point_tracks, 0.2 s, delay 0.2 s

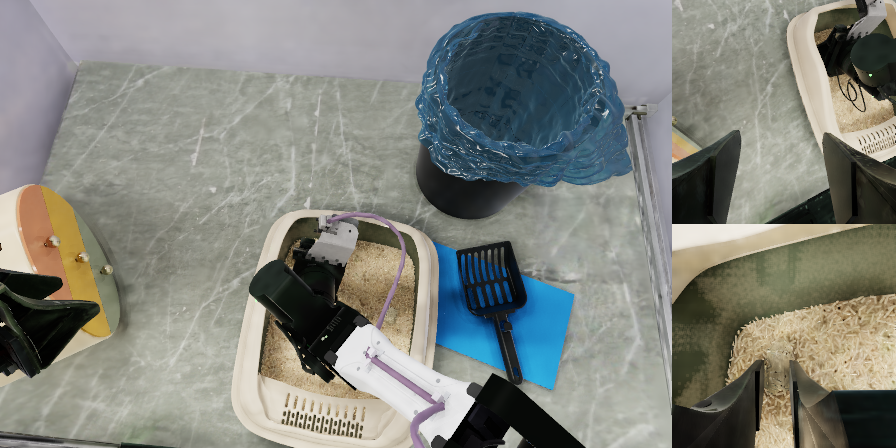R -39 60 767, 1 -59 81, 96 22 15, 20. L -278 72 466, 52 -48 70, 85 33 -41, 59. Camera 770, 0 -34 -94
0: (308.9, 312.2, 0.670)
1: (301.7, 257.0, 0.765)
2: (324.5, 261.9, 0.770)
10: (-69.6, 378.3, 0.382)
11: (89.5, 309.7, 0.450)
12: (42.1, 279.2, 0.482)

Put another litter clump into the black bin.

0: (311.6, 333.7, 0.628)
1: (310.1, 274.0, 0.724)
2: (322.2, 276.6, 0.727)
10: (-69.9, 378.0, 0.381)
11: (89.4, 309.5, 0.450)
12: (41.7, 278.8, 0.482)
